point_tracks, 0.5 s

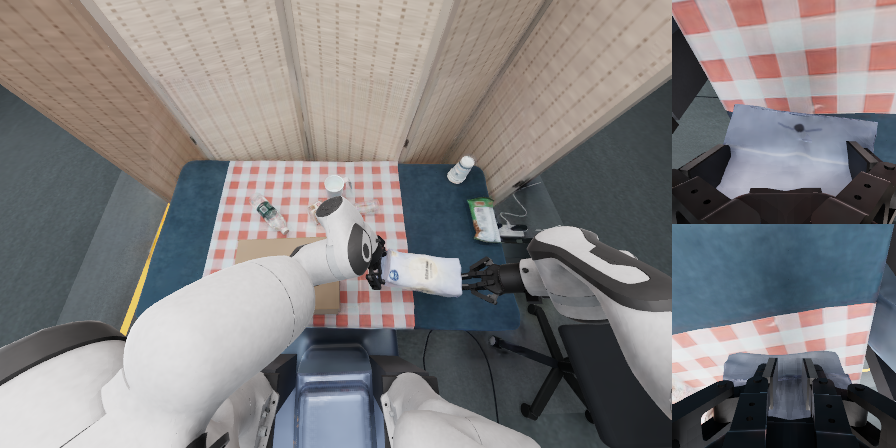R 384 174 685, -58 27 77, -21 87 -46, 20. L 153 143 712, 51 56 65, 19 -82 55, 85. Camera 873, -1 -40 -91
0: (510.3, 278.4, 0.592)
1: (463.4, 275.3, 0.694)
2: (464.0, 288.3, 0.675)
10: (368.7, 251.3, 0.633)
11: (386.0, 254.8, 0.740)
12: (383.6, 285.8, 0.683)

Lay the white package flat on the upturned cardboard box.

0: (470.0, 276.3, 0.586)
1: (427.1, 276.9, 0.681)
2: (428.6, 290.3, 0.661)
10: (343.3, 258.9, 0.599)
11: (364.4, 260.5, 0.708)
12: (362.5, 293.9, 0.648)
